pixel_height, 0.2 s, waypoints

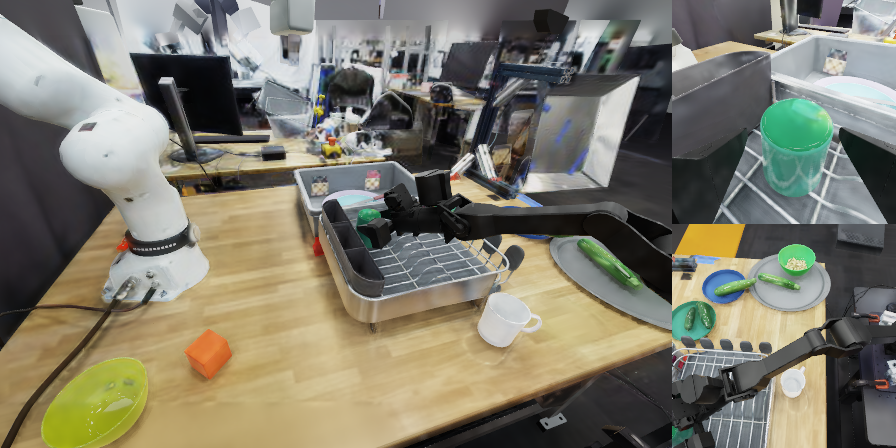R 99 377 577, -70 41 59, 65 0 76, 86. Camera 493, 1 56 83, 100 -2 0

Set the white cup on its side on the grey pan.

R378213148500499495500
